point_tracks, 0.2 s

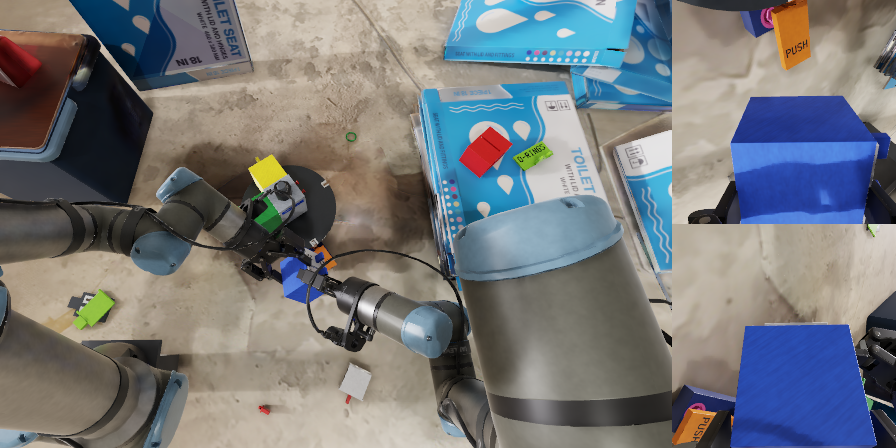R -52 124 756, -68 -15 72, -63 -39 -67, 88. L -89 108 759, 66 56 49, 75 -54 -39, 79. Camera 945, 1 -33 -94
0: (350.9, 295.2, 0.670)
1: (328.4, 285.6, 0.792)
2: (296.1, 272.0, 0.720)
10: (255.1, 243.4, 0.700)
11: (312.5, 261.1, 0.740)
12: (281.7, 282.3, 0.779)

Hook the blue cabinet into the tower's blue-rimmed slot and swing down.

0: (349.9, 294.8, 0.672)
1: (327.6, 285.2, 0.794)
2: (295.3, 271.6, 0.722)
10: (255.1, 243.5, 0.700)
11: (306.1, 265.6, 0.748)
12: (287.7, 278.2, 0.771)
